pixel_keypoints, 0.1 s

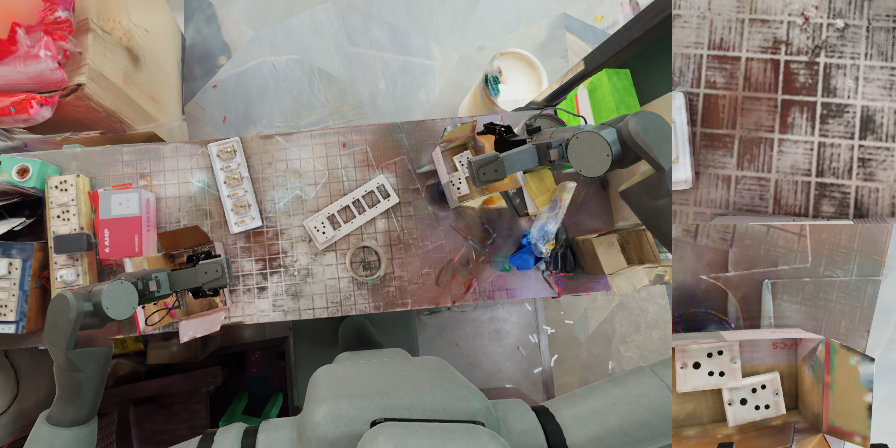R 304 -146 767, -28 -14 95, -27 -94 -21, 70. L -251 102 806, 38 -2 92, 21 98 -7, 57. Camera 927, 1 -10 -100

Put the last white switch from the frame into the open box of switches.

R695388500654426501646358499 L329589514376599512370555513
